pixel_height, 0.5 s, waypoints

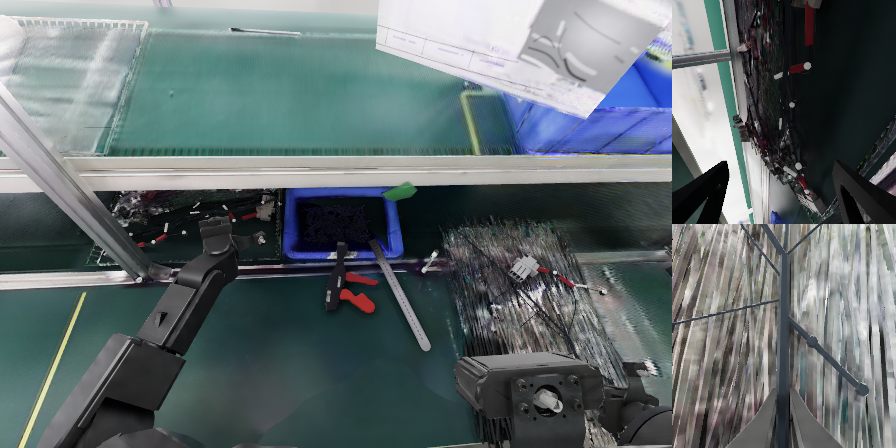R 608 726 114, -1 77 64, 100 -1 4, 9. L -255 658 445, -34 50 80, 12 86 -49, 71. Camera 814, 5 80 59, 100 -6 0

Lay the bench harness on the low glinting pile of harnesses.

R591387086501499501493 L219233156500500499501
